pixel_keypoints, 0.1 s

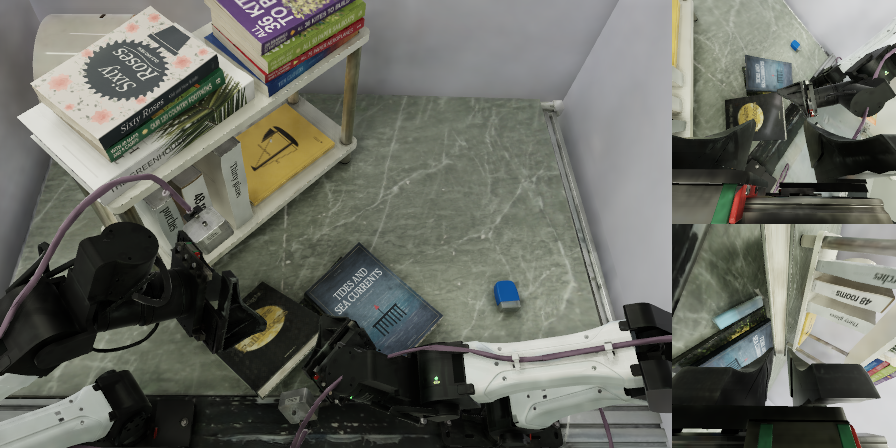R -13 164 850, -64 -15 75, -43 -75 -51, 18. L -123 105 717, 77 -8 64, 60 43 -67, 74. Camera 957, 4 -51 -86

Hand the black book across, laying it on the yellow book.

R536665485492654490484639504 L307642493410635516378572487
